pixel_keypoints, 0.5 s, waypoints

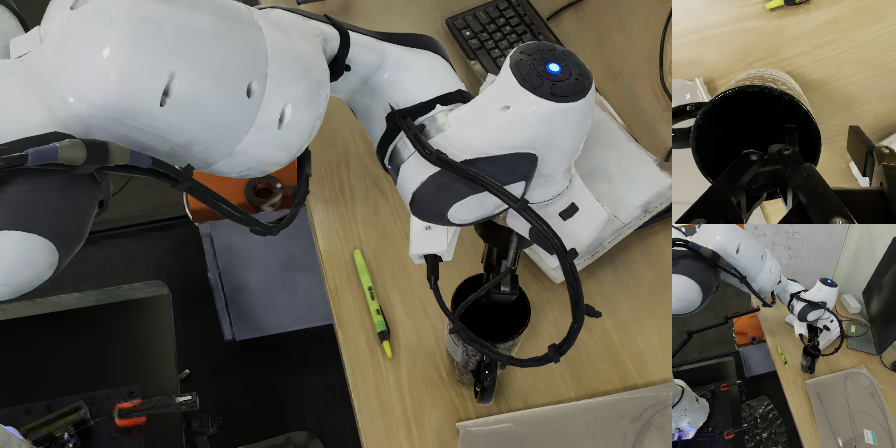R 175 59 991, 0 53 85, 8 -84 53, 45. Camera 1011, 0 -53 -84

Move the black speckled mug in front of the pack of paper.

R666507508649625509648556506
